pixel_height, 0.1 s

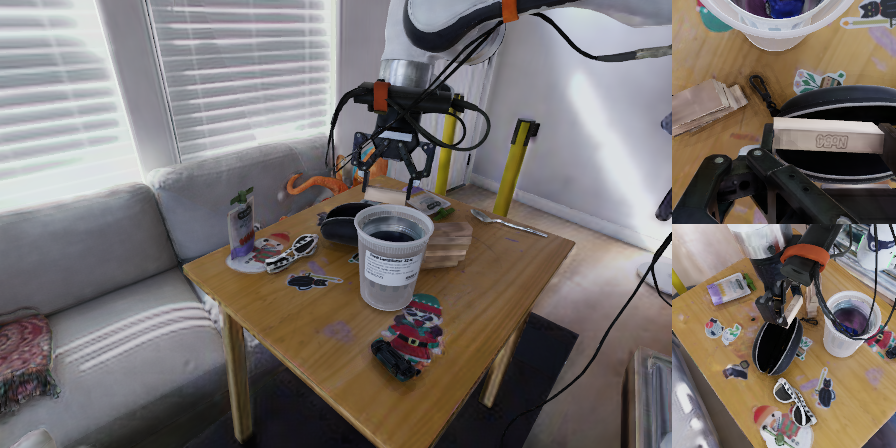R 93 292 604, -12 96 -25, -95 -4 30, 76. Camera 418, 0 51 86, 100 -1 0

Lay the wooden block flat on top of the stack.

R403189138462479517459
